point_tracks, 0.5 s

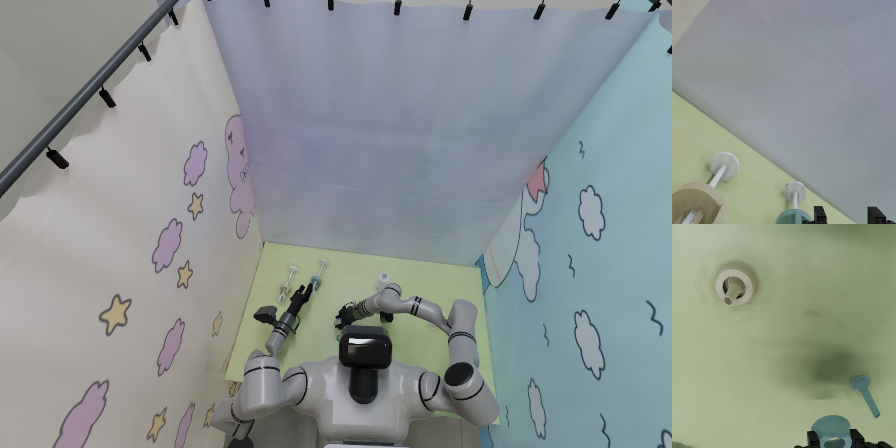R 11 379 1241, -49 47 74, -4 83 -55, 29. L -121 256 1277, 37 -64 67, 73 -24 -64, 40. Camera 1321, -2 -55 -84
0: (355.4, 313.6, 1.153)
1: (339.0, 315.4, 1.255)
2: (338.6, 328.0, 1.228)
10: (291.8, 312.9, 1.197)
11: (310.9, 287.1, 1.258)
12: (300.8, 288.8, 1.296)

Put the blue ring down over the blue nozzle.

0: (355.7, 325.5, 1.124)
1: (339.1, 327.5, 1.224)
2: (338.8, 338.3, 1.202)
10: (291.7, 312.8, 1.197)
11: (310.8, 287.1, 1.258)
12: (300.7, 288.7, 1.296)
